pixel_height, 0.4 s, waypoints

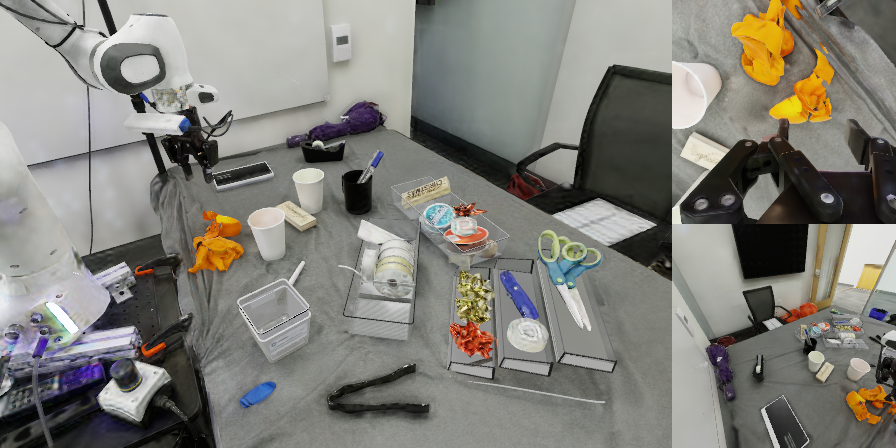R -354 415 836, 1 100 -1, -93 1 36, 55. Camera 606, -4 56 83, 100 6 0

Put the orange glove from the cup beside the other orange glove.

R196177193501499501499
